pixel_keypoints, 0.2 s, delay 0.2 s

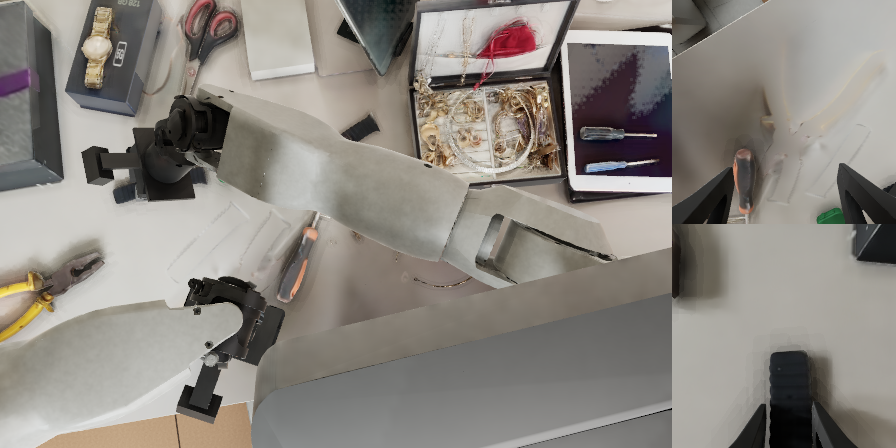R -276 -51 1004, -57 33 75, -26 -94 21, 26. L -126 124 856, -11 18 98, -94 -33 -5, 63. Camera 992, 0 -20 -98

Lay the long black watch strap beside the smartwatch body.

R340396503312481500301414505 L393647500361636500431671500
